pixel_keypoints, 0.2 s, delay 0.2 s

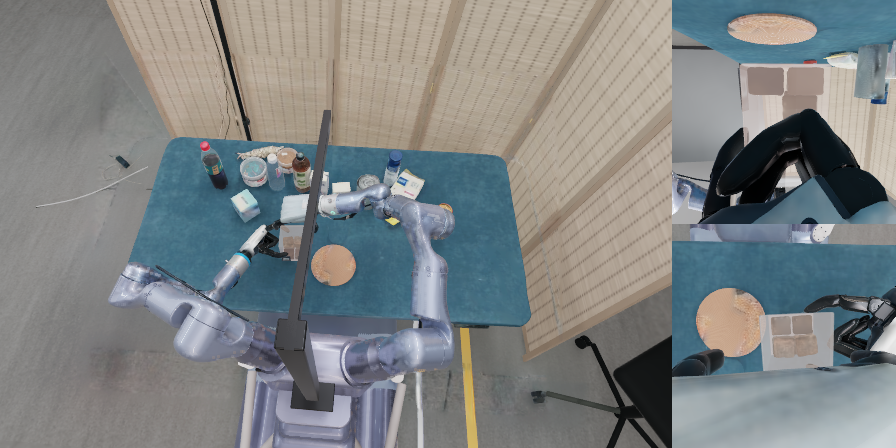R -117 12 1189, -5 65 76, -100 -6 -1, 102, tips -16 72 136, -21 161 137, -27 79 87, -39 82 70, -56 79 65. L -162 61 1274, 98 8 17, -1 -88 47, 74, tips 12 85 127, 27 147 140, 30 80 88, 41 82 68, 57 79 64. Camera 1295, 2 -47 -88

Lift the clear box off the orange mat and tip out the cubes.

R455466505477508505437506505 L412524500451518492449538508t500500500i500500500
